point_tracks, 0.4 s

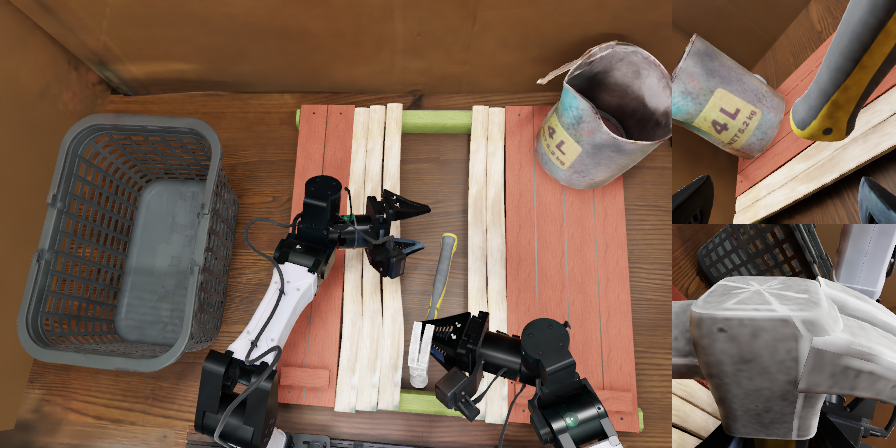R 130 163 818, -88 -20 42, -16 -72 -68, 25. L 142 6 935, 99 -5 16, -5 83 56, 70. Camera 1128, -13 -26 -96
0: (504.7, 357.3, 0.767)
1: (424.0, 341.8, 0.833)
2: (422.3, 324.2, 0.803)
10: (350.0, 231.4, 0.916)
11: (415.7, 248.9, 0.961)
12: (422.7, 205.2, 0.910)

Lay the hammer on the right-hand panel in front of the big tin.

0: (520.5, 343.8, 0.761)
1: (442.9, 310.2, 0.825)
2: (445.5, 299.8, 0.814)
10: (339.6, 243.5, 0.892)
11: (405.7, 252.7, 0.947)
12: (402.0, 202.3, 0.920)
